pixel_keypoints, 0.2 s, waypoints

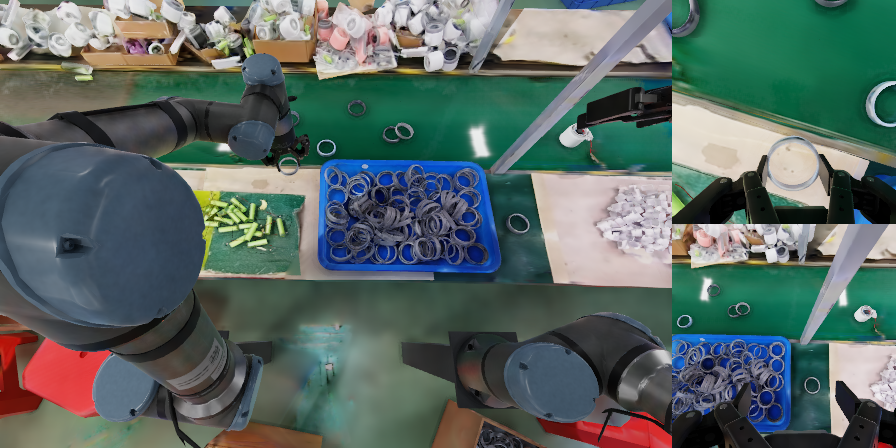R 414 -155 437, 0 -8 100, 100 -2 0, 88. L -137 -170 829, 1 39 92, 96 -27 10, 56. Camera 756, 0 -37 -93

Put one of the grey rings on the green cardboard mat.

L440387491455422491442427496
